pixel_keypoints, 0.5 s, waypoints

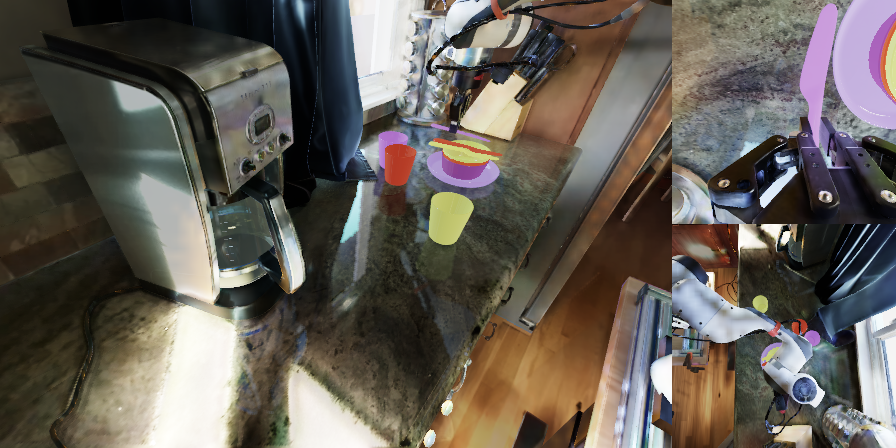R 344 -281 945, -3 79 61, -54 50 -68, 15. Camera 420, 2 -79 -61

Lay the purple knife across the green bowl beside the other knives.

R638282433627350433625353443
